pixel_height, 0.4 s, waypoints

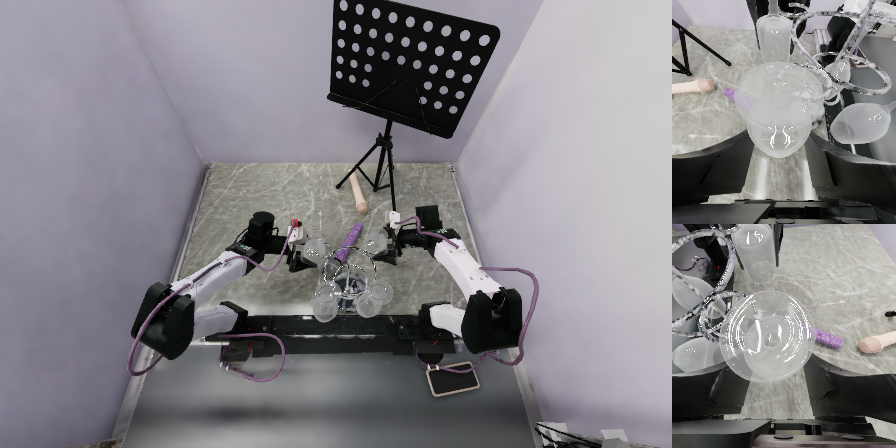R 139 798 408, -93 36 9, 11 2 99, 68. L -56 798 384, 96 27 5, 5 -2 -100, 68. Camera 969, 1 85 53, 100 -2 0

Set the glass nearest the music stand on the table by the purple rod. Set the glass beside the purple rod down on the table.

R385240090497548500459 L307243095501475499459
